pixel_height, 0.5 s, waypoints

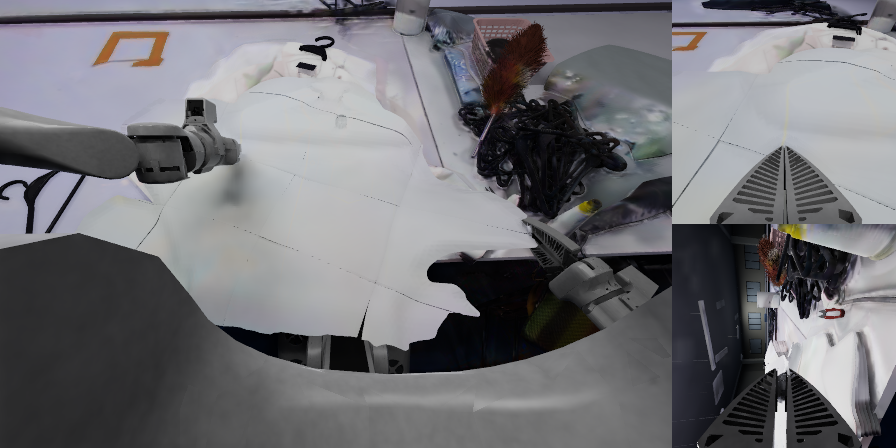R 418 519 294, -32 15 94, 4 99 -15, 11. L -272 525 541, -2 69 73, 100 1 2, 0. Base. Head 0 60. Camera 653, 0 87 50, 100 1 0

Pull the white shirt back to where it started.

R541235129500499500495 L242154123499500500500 B517518500 E500498
